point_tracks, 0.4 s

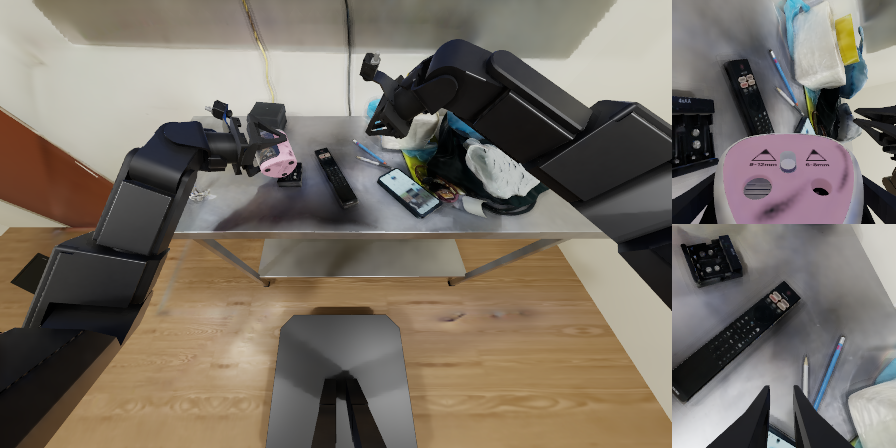R 82 -220 432, -51 4 86, 38 -89 26, 15. L -137 -172 431, 77 -23 60, 52 -32 -79, 76. Base. Camera 423, 0 -50 -87
0: (417.9, 95.3, 0.328)
1: (369.3, 134.1, 0.427)
2: (374.3, 122.5, 0.436)
10: (215.9, 148.4, 0.359)
11: (282.4, 134.6, 0.393)
12: (270.9, 161.3, 0.469)
base: (0.000, 0.000, 0.000)

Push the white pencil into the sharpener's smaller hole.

0: (429.3, 98.3, 0.358)
1: (381.1, 136.2, 0.454)
2: (385.5, 126.5, 0.466)
10: (220.7, 159.9, 0.362)
11: (284.5, 147.9, 0.404)
12: (273.3, 161.7, 0.464)
